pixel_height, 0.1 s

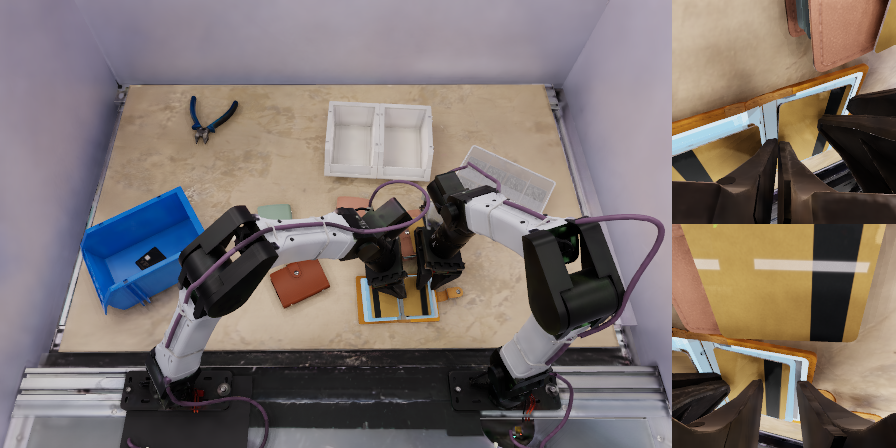R 188 940 376, -24 97 -4, 97 24 5, 24. L 133 941 357, 46 89 1, 89 -46 4, 0. Camera 959, 0 88 48, 100 0 0

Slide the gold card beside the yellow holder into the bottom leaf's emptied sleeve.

R425281028500497501501 L399291014500500502500
